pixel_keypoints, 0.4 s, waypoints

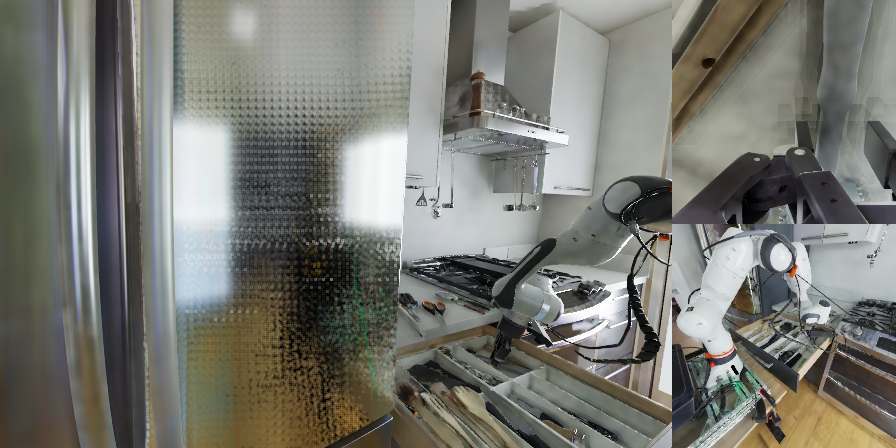R 570 488 967, -30 93 21, -46 5 -89, 36. Camera 429, 3 -100 -9

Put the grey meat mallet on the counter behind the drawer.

R670662506655699501656709511
